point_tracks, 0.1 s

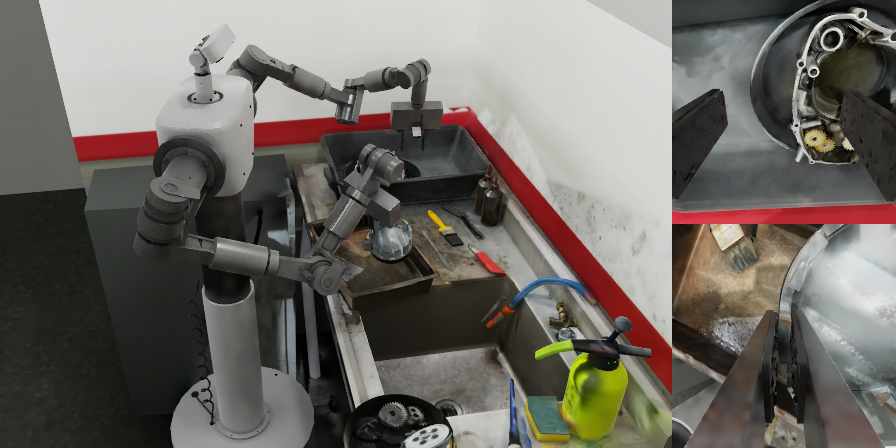R 111 8 1943, 10 57 82, 72 53 -45, 6. L 261 -266 2319, -2 68 73, -100 3 -5, 66. Camera 1305, 0 -83 -56
0: (372.3, 202.0, 1.845)
1: (371.2, 224.6, 1.949)
2: (377.8, 229.3, 1.937)
10: (415.7, 118.3, 2.232)
11: (399.7, 146.6, 2.317)
12: (424.6, 145.9, 2.321)

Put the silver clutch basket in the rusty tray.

0: (372.6, 201.6, 1.882)
1: (372.5, 224.4, 1.984)
2: (377.5, 228.0, 1.975)
10: (415.8, 118.3, 2.232)
11: (399.7, 146.6, 2.317)
12: (424.7, 145.9, 2.322)
